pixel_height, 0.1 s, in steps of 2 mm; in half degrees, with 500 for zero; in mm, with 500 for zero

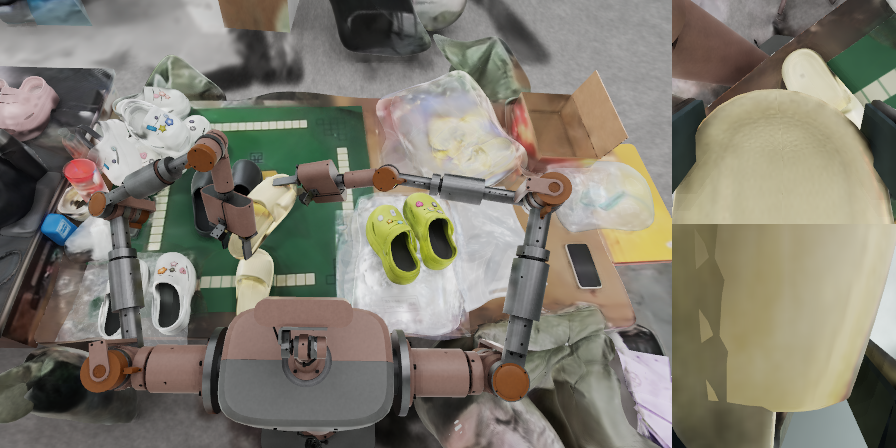R -126 868 602, -94 33 9, -33 -94 -2, 45. L -234 910 443, 3 91 -42, -82 27 51, 70. Camera 1900, 2 87 49, 100 -2 0

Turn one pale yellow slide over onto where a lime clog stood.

R282188516500500500455 L237249495500500500491
